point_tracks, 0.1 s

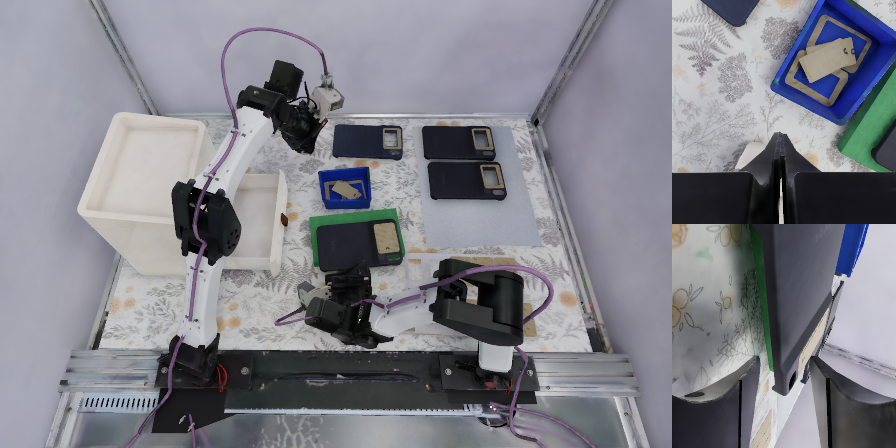R 59 110 982, -5 -55 83, -6 -83 -55, 40. L -59 -184 1008, 50 8 86, 57 72 -40, 0. Camera 951, -1 -51 -86
0: (367.1, 307.7, 0.882)
1: (361.6, 280.6, 0.999)
2: (361.0, 260.9, 0.966)
10: (281.0, 133.8, 0.904)
11: (313.8, 150.0, 1.004)
12: (309.2, 144.6, 1.012)

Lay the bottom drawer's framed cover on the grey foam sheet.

0: (364.9, 302.5, 0.894)
1: (359.6, 277.4, 1.012)
2: (358.9, 257.8, 0.980)
10: (281.1, 133.9, 0.904)
11: (313.9, 150.1, 1.004)
12: (309.3, 144.8, 1.012)
